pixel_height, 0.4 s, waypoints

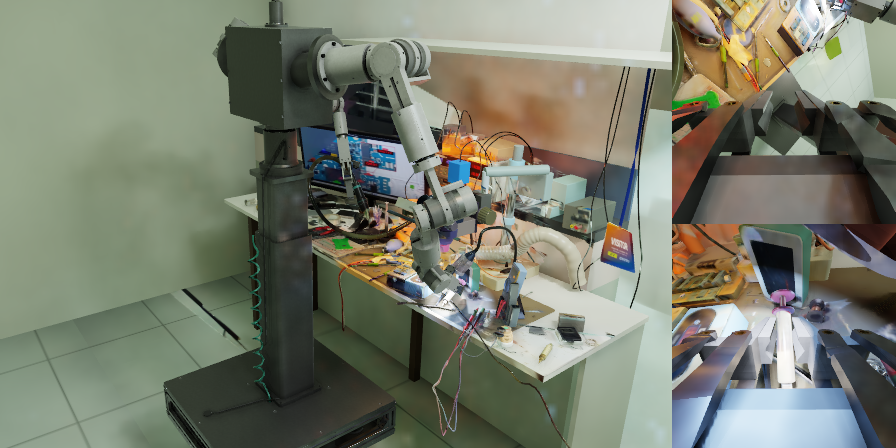R 388 864 1754, 43 57 70, 78 16 -61, 18. L 52 638 2065, 13 87 -47, -7 -46 -88, 26. Base. Camera 907, 0 34 94, 100 0 0

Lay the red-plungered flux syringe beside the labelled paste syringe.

R450284064503503502494 L350194269500500500499 B500500500
